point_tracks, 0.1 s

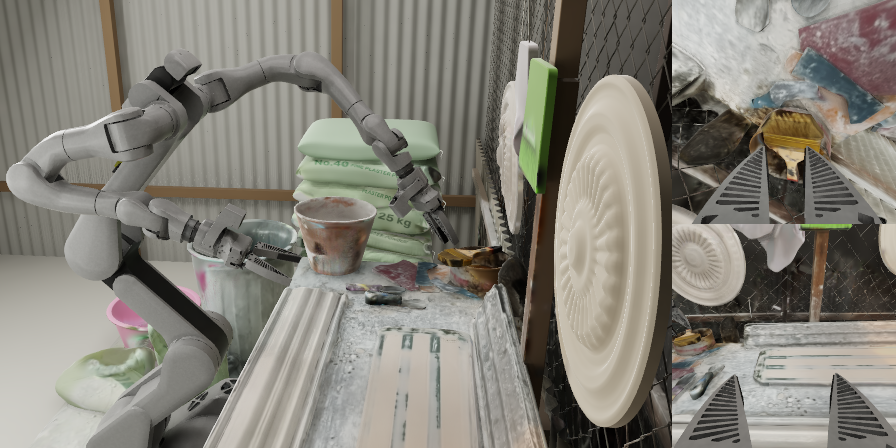R -105 108 1595, 93 37 2, -12 35 -93, 118. L 335 45 1982, 55 80 24, -35 -4 93, 48. Camera 865, 0 -94 -34
0: (245.0, 251.1, 1.594)
1: (297.0, 258.0, 1.660)
2: (286.5, 281.9, 1.531)
10: (427.9, 206.6, 1.952)
11: (443.2, 238.5, 2.013)
12: (455.0, 239.9, 1.950)

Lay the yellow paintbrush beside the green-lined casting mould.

10: (430.3, 206.9, 1.964)
11: (446.3, 238.2, 2.025)
12: (458.7, 238.9, 1.960)
